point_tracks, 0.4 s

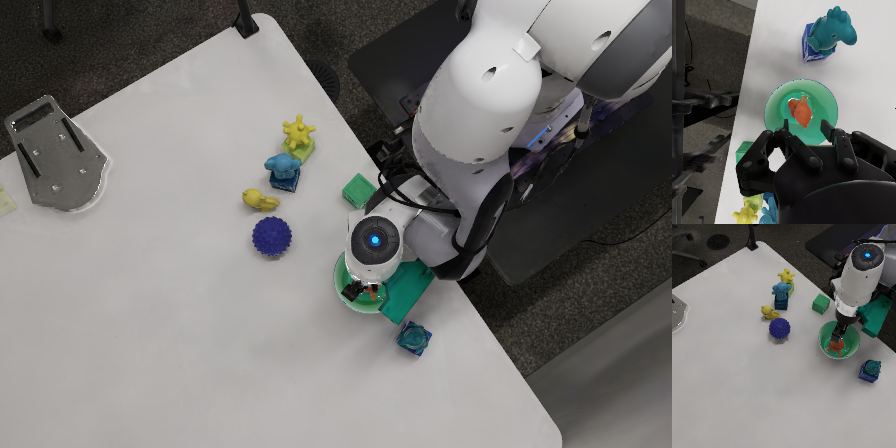R 67 102 1096, 4 23 97, -64 76 -16, 60. Camera 1212, 0 -20 -98
0: (370.9, 265.6, 0.979)
1: (382.1, 259.9, 1.102)
2: (356.9, 290.9, 1.090)

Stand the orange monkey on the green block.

0: (368.9, 270.5, 1.023)
1: (379.2, 265.1, 1.146)
2: (355.6, 295.7, 1.132)
